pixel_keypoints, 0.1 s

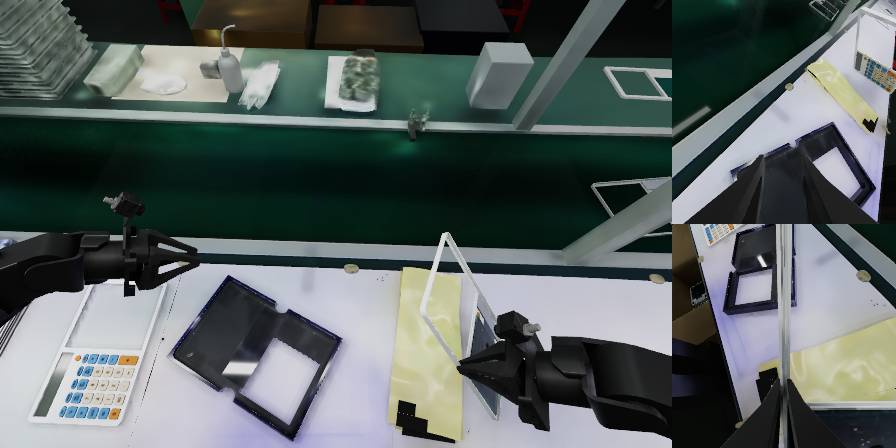R 186 205 425, -71 22 66, 43 -61 67, 5. L -242 56 498, 82 3 57, 49 47 -73, 28. Base. Camera 651, 1 -50 -86

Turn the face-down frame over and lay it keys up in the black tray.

R711705514606705478608685473 L293539525381550488379521498 B500500500
